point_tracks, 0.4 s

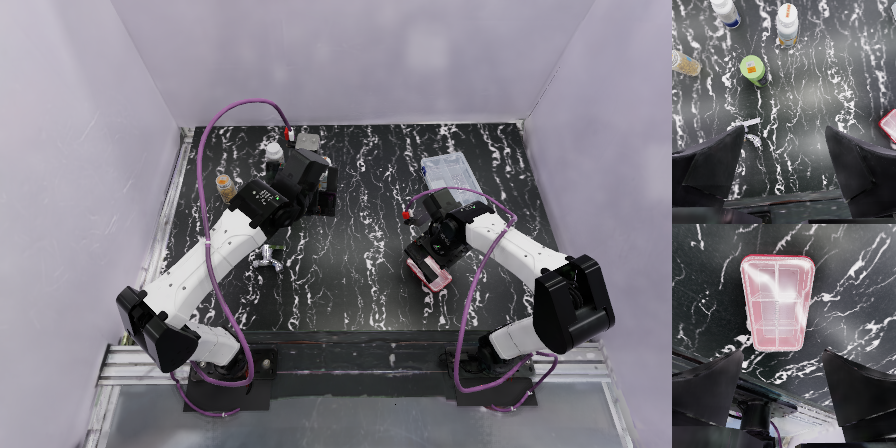R 263 111 958, -9 39 92, 78 -54 30, 86. L -67 -58 829, 7 -33 94, 99 9 -5, 86. Camera 952, -2 -50 -87
0: (457.6, 252.7, 0.848)
1: (424.6, 280.1, 0.942)
2: (454.0, 255.9, 0.974)
10: (296.0, 213.9, 0.716)
11: (329.5, 199.5, 0.827)
12: (281.6, 195.3, 0.831)

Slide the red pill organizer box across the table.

0: (450.6, 258.3, 0.877)
1: (419.0, 283.3, 0.972)
2: (448.5, 260.6, 1.003)
10: (296.0, 213.8, 0.716)
11: (329.5, 199.5, 0.827)
12: (281.6, 195.3, 0.831)
